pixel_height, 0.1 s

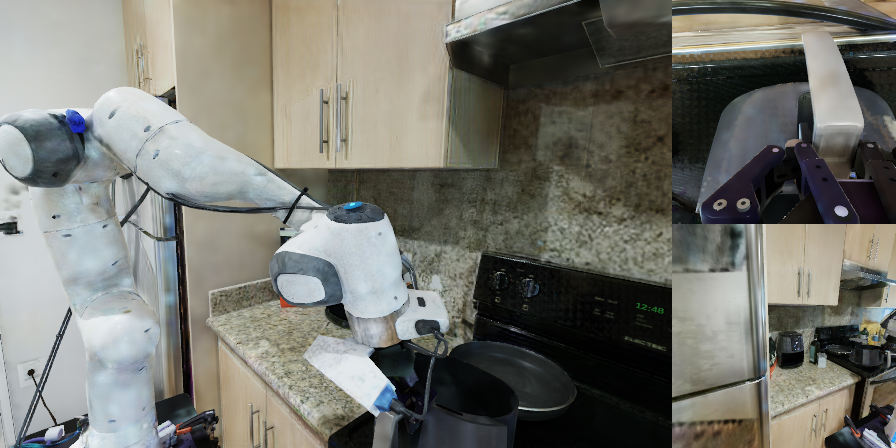R 109 373 467, 25 95 18, -60 1 80, 30. Camera 569, 0 15 99, 100 -1 0

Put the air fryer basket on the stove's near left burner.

R405411194506499493470
